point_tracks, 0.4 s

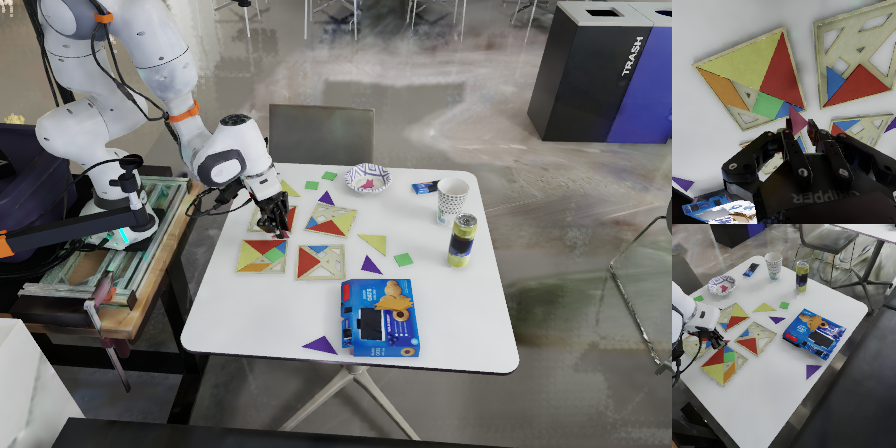R -145 19 1306, 24 74 63, 35 -67 66, 28. Camera 920, 0 -76 -65
0: (267.7, 196.3, 1.231)
1: (278.3, 237.1, 1.290)
2: (285.9, 225.1, 1.322)

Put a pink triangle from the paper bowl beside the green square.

0: (244.3, 216.7, 1.206)
1: (263.5, 255.8, 1.263)
2: (265.5, 243.5, 1.298)
